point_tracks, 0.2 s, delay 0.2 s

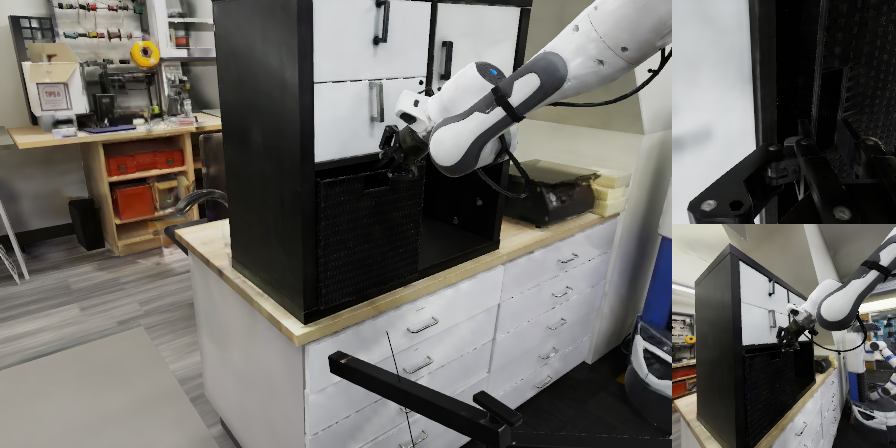R 106 -125 1107, -48 40 78, 39 89 -22, 26. Camera 643, 0 -94 -35
0: (414.3, 141.5, 1.014)
1: (378.3, 160.9, 1.112)
2: (386.4, 178.3, 1.102)

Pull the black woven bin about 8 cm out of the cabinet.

0: (408.2, 145.3, 1.031)
1: (373.2, 163.9, 1.129)
2: (381.2, 181.1, 1.119)
